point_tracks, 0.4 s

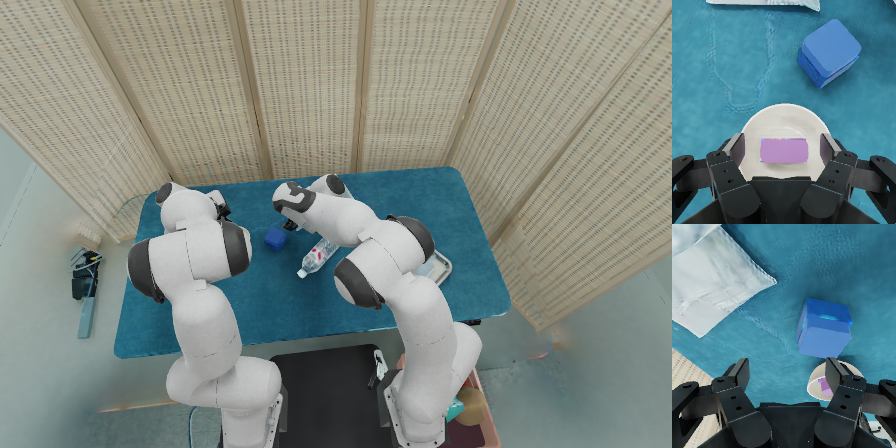R -173 -25 1308, -53 28 80, -24 86 -46, 68. L -382 20 1302, 34 33 88, 50 73 -47, 68. Camera 1217, 1 -55 -84
0: (303.9, 206.8, 1.211)
1: (292.6, 207.3, 1.328)
2: (285.5, 227.5, 1.287)
10: (210.7, 218.0, 1.196)
11: (236.3, 238.3, 1.282)
12: (227.6, 220.7, 1.323)

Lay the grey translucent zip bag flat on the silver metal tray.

0: (308.1, 190.4, 1.198)
1: (295.6, 194.3, 1.312)
2: (291.7, 213.2, 1.277)
10: (219.1, 212.6, 1.203)
11: (242.4, 233.8, 1.289)
12: (234.1, 217.4, 1.328)
